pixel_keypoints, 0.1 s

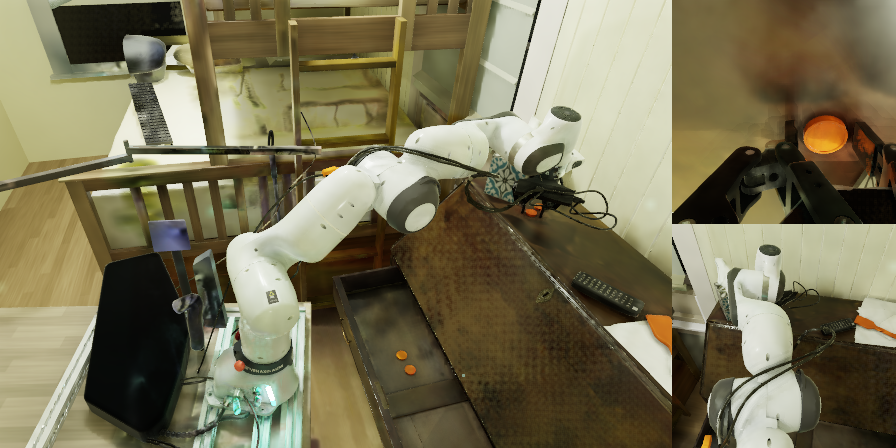R 566 -37 1293, 11 64 76, -91 -25 33, 46. Camera 1015, 0 -80 -60

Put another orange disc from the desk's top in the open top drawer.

R705439501699484507690481496
